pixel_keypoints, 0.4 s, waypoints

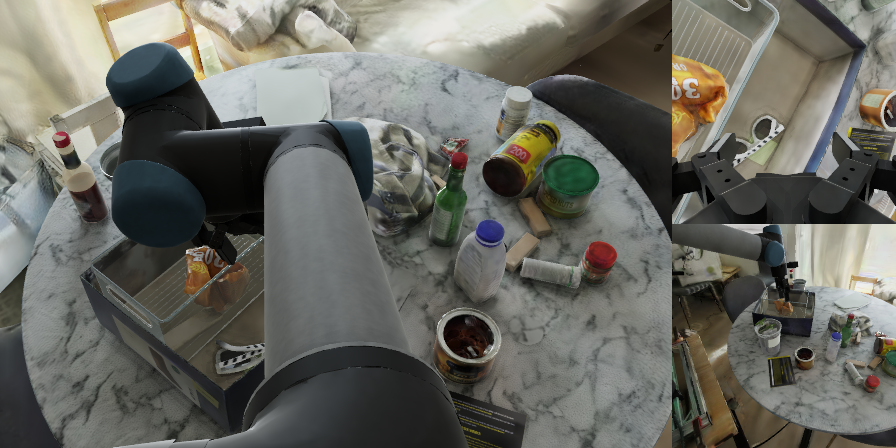R -91 38 799, 30 62 73, 95 -8 -32, 85. Camera 806, 0 -65 -76

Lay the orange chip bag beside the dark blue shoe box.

R348401560332534506411490580
